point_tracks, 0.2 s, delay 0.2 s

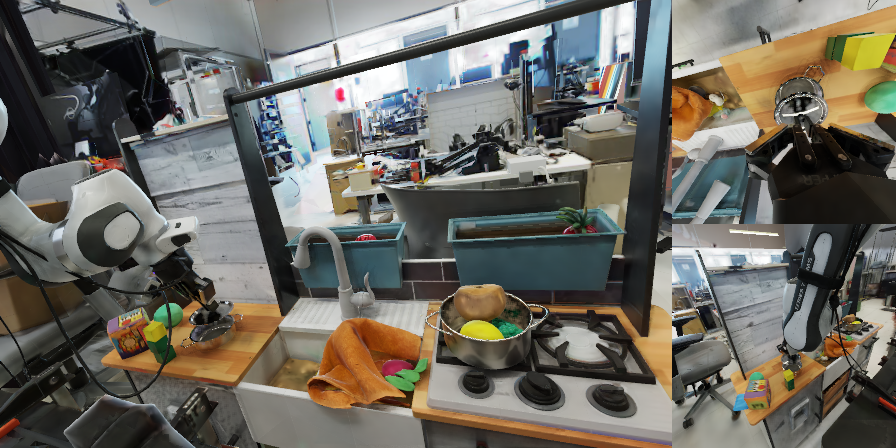R -284 182 734, 36 76 54, -83 -2 56, 15. Camera 537, -20 -93 -31
0: (176.3, 268.4, 0.669)
1: (214.3, 306.5, 0.724)
2: (204.7, 304.1, 0.744)

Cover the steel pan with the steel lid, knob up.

0: (172.8, 281.9, 0.663)
1: (210.7, 316.4, 0.726)
2: (205.2, 314.8, 0.738)
